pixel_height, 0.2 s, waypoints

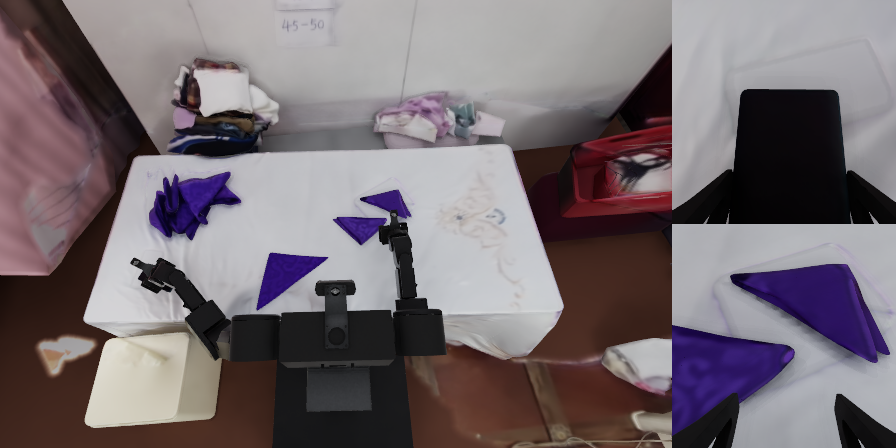R 188 1264 655, -10 63 77, 99 -1 14, 63. L -720 1286 461, -59 78 23, 37 1 93, 72. Camera 1343, -2 88 47, 100 2 0

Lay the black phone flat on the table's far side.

R388224076494496499490 L160271075503505504488
